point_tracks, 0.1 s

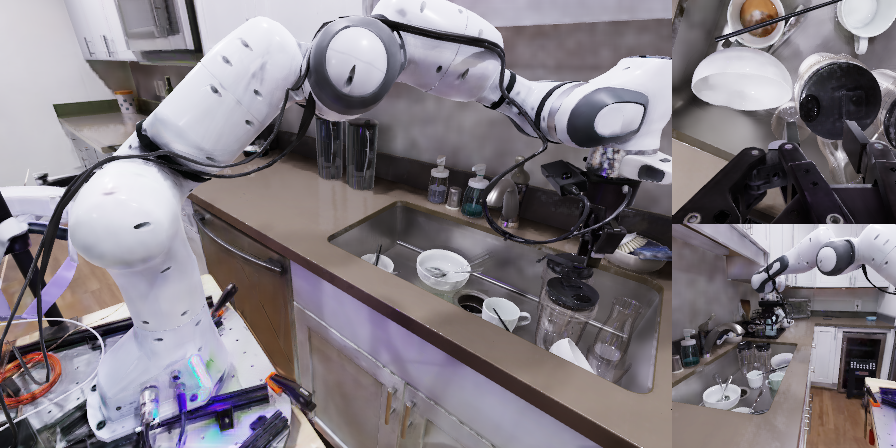R 494 63 633, 5 91 42, 30 -41 86, 38. Camera 480, -1 -88 -47
0: (607.5, 198.7, 0.583)
1: (594.8, 264.2, 0.608)
2: (583.6, 249.4, 0.658)

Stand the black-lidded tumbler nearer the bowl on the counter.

0: (612.0, 200.1, 0.582)
1: (597.5, 265.3, 0.609)
2: (587.1, 250.5, 0.658)
